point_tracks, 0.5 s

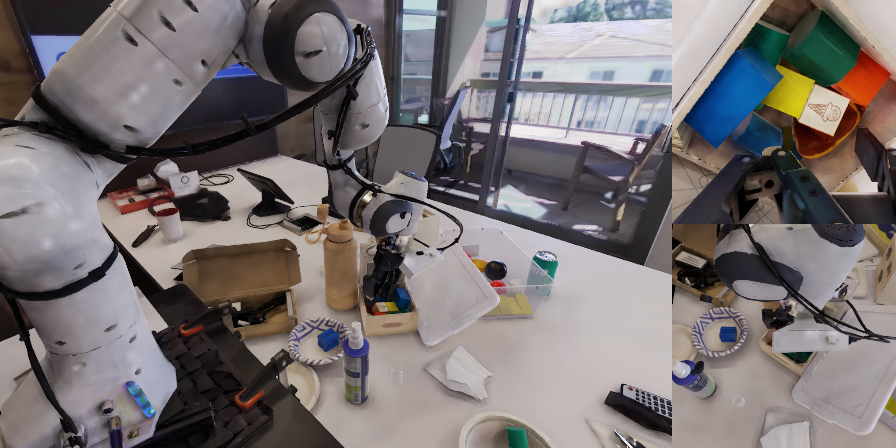R 108 195 907, -16 88 44, -70 21 -68, 49. Camera 632, -3 -90 -43
0: (387.7, 260.4, 0.854)
1: (385.6, 294.5, 0.931)
2: (368.9, 304.1, 0.884)

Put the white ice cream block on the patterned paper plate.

0: (387.7, 264.6, 0.859)
1: (388.0, 298.4, 0.934)
2: (370.8, 308.3, 0.890)
